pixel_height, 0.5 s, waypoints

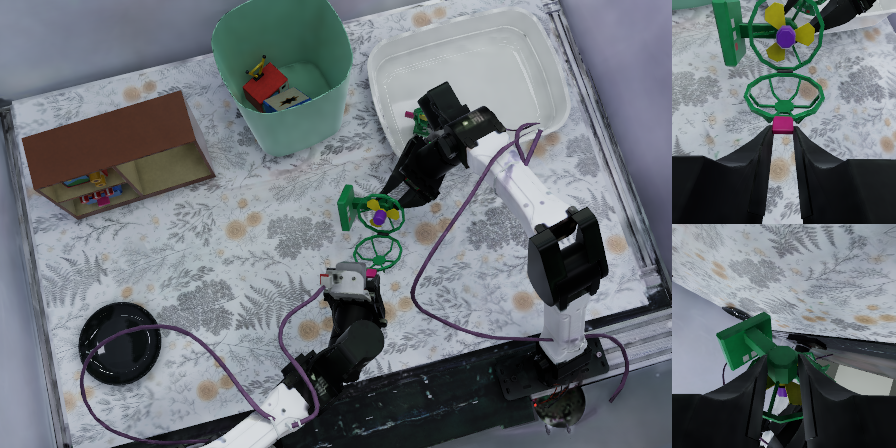R 94 1251 342, -55 82 -18, 74 38 -55, 28. L 55 1219 194, 22 36 91, 95 -29 -11, 17. Camera 1387, 0 97 23, 100 0 0

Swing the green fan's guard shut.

R391199134498500499472 L368242211474509501485
